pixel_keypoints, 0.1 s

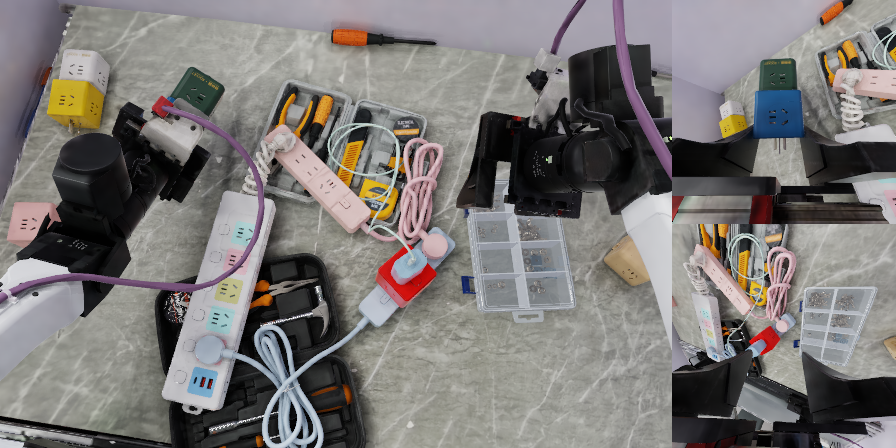R 192 -30 637, -29 -4 96, 95 10 29, 78. L -228 -115 719, 24 -72 66, 82 51 26, 60. Camera 787, 0 -30 -95

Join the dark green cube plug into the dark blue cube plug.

R751460521646474525719472516 L281427519346353501303322516
